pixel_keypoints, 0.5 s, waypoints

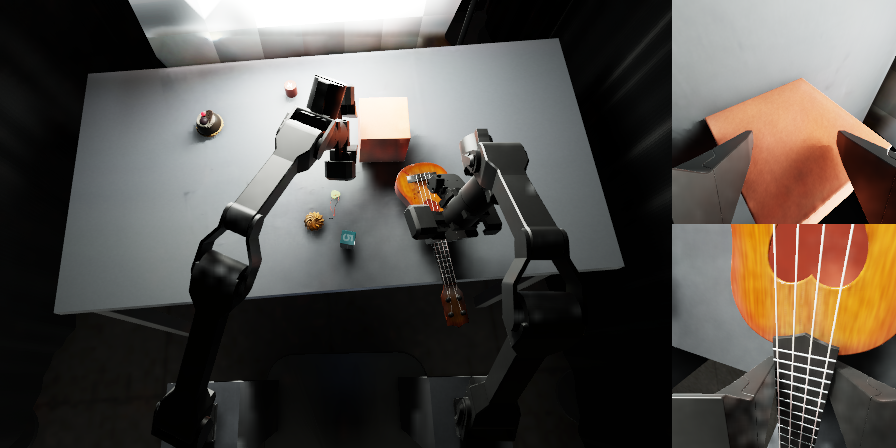R 198 30 846, -29 51 81, 93 -4 36, 26. L 38 -199 915, 44 -24 87, -3 -97 -26, 56. Camera 866, -2 -34 -94

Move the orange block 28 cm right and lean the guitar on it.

R632475500596525504604524494 L493363463518325463518386470
